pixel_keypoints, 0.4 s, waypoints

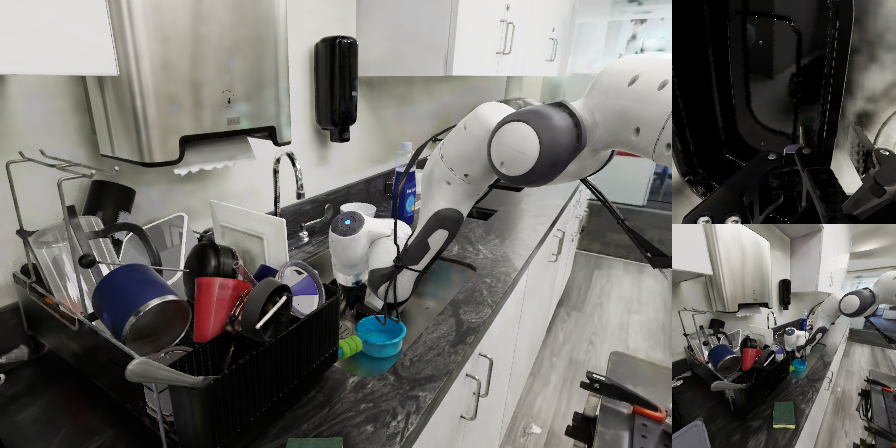R 50 219 1103, 8 64 76, -50 69 -53, 30. Camera 455, 0 -94 -34

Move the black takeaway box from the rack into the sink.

R518538425529569432518596426
